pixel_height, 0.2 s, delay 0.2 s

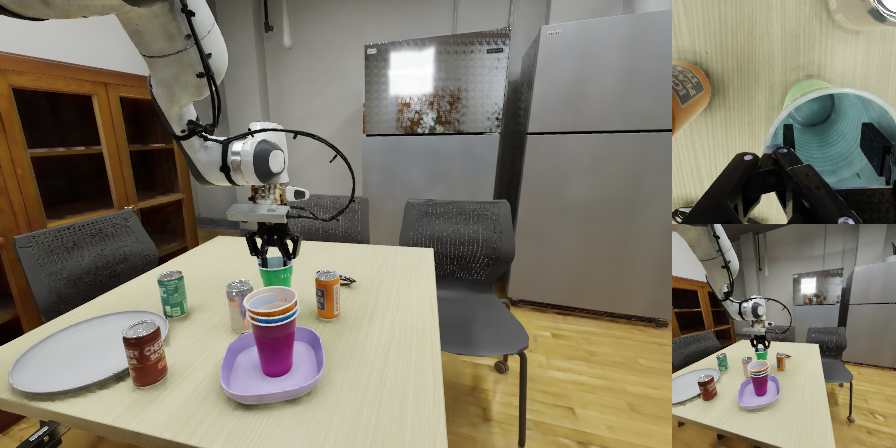R -158 320 753, -1 100 -2, -97 0 23, 52. Camera 420, -1 26 96, 100 3 0

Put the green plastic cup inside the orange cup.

R277272092503500499501
